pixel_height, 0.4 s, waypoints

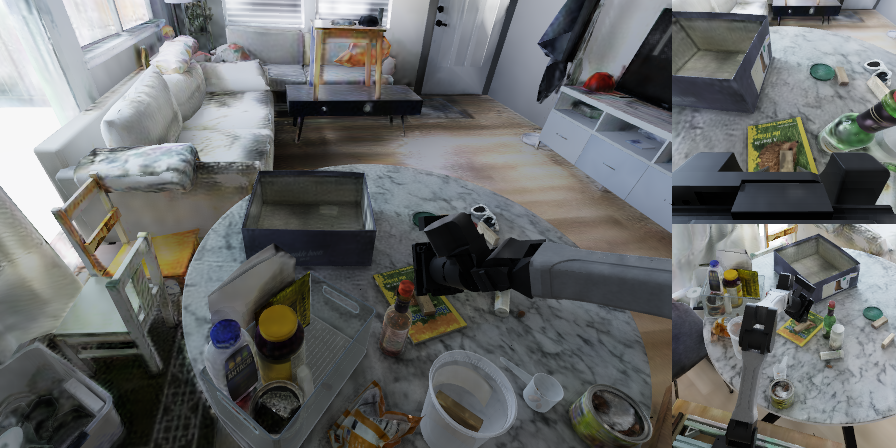R 214 520 462, -12 66 74, 99 0 15, 41. Camera 583, 3 62 79, 100 -5 0

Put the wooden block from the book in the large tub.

R425288059499500499501
